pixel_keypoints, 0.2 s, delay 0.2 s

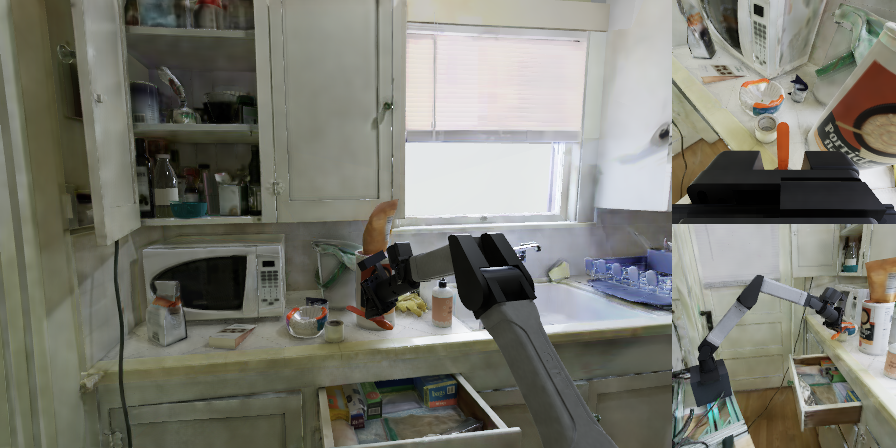R 97 258 921, -58 46 67, 66 -23 72, 12. Camera 449, -1 -99 -11

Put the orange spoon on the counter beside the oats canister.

R553624546525643551529638541
